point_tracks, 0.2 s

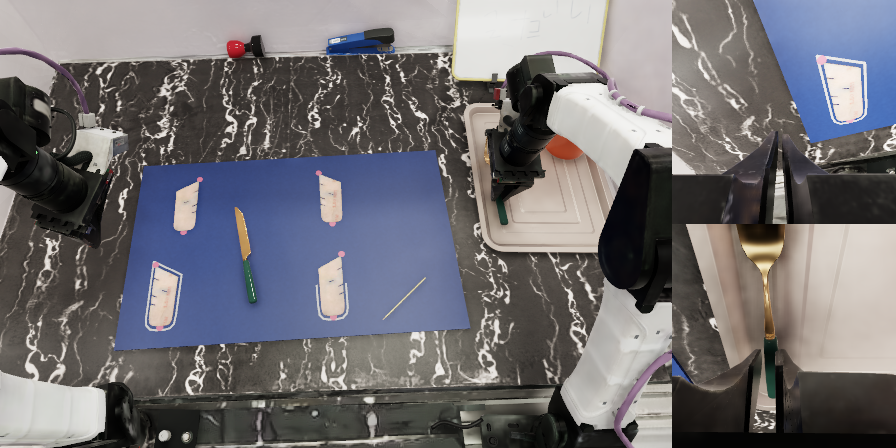R 296 -60 779, 3 29 96, 100 1 -3, 12. L -360 17 644, 6 30 95, 96 24 -13, 0. Camera 702, -1 -44 -90
0: (525.9, 162.2, 0.664)
1: (491.0, 190.6, 0.779)
2: (508.7, 190.7, 0.778)
10: (37.6, 209.0, 0.530)
11: (101.2, 237.3, 0.643)
12: (89.3, 234.1, 0.646)

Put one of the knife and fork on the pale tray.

0: (526.5, 165.7, 0.672)
1: (493.8, 193.5, 0.787)
2: (504.8, 193.6, 0.787)
10: (37.6, 209.0, 0.530)
11: (101.2, 237.4, 0.643)
12: (89.4, 234.2, 0.646)
